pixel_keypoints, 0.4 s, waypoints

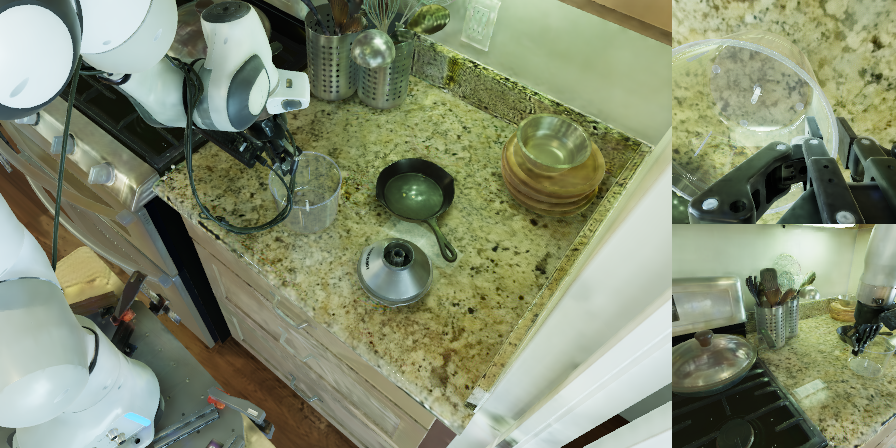R -105 -110 998, 13 54 83, -73 -51 45, 17. Camera 852, 0 -56 -83

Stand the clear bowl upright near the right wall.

R431348496450418500443411492
